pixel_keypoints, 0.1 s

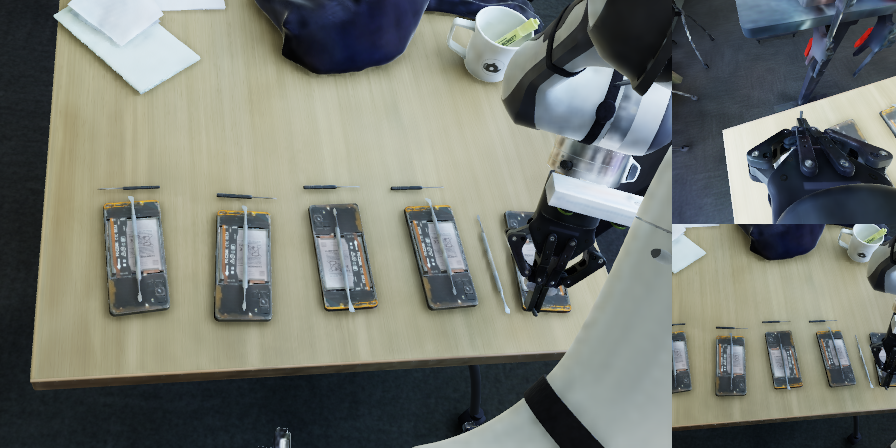R 253 97 969, -25 92 31, -97 -25 -5, 5. Camera 850, 19 -54 -82

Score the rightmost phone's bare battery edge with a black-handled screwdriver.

R736476489709606493694601494
